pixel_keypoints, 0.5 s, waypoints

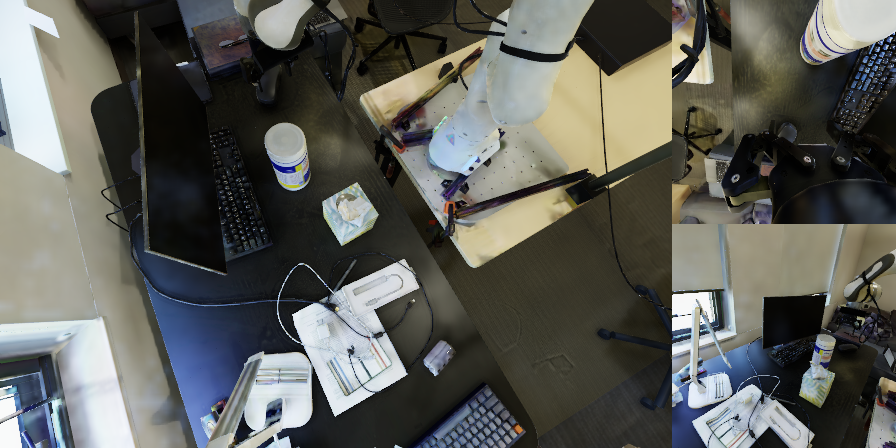R -169 -393 810, -1 29 96, -82 55 -18, 88. Camera 873, 2 -29 -96

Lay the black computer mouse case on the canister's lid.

R420216674446267640413266662
